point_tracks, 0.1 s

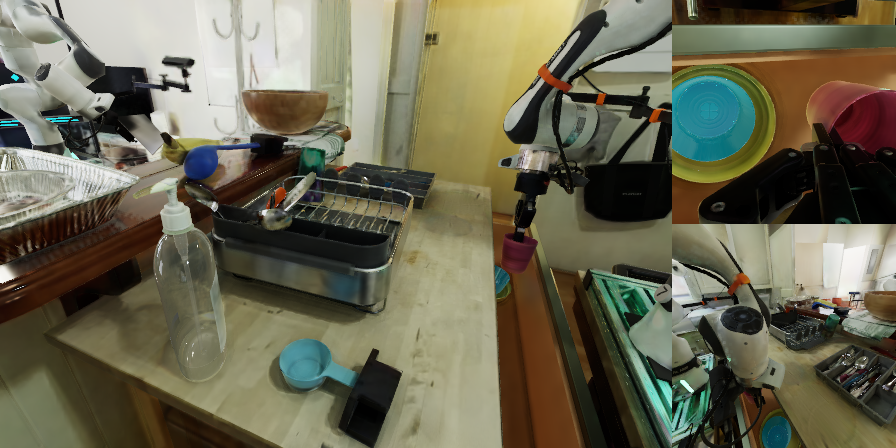R 474 34 842, -14 98 17, -36 11 -93, 4. Camera 387, 3 -89 -45
0: (529.6, 191.0, 0.822)
1: (517.9, 236.3, 0.853)
2: (519.4, 237.7, 0.831)

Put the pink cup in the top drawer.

0: (526.4, 209.2, 0.827)
1: (512.5, 252.5, 0.864)
2: (513.7, 254.4, 0.845)
